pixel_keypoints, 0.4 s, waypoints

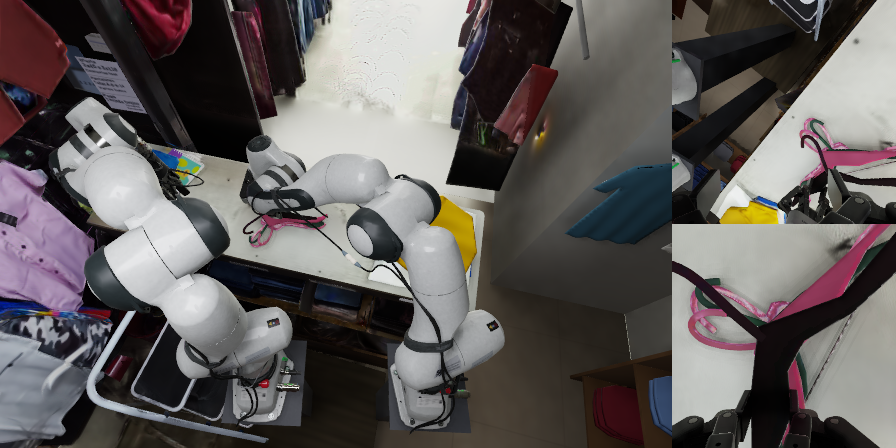R -197 -42 1285, 2 50 87, 12 -86 49, 34. L -430 -61 1064, 44 59 67, -31 -60 73, 90. Camera 1184, -1 -50 -87

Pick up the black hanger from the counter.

R439451492444485499445478487 L322427500353454500354485500
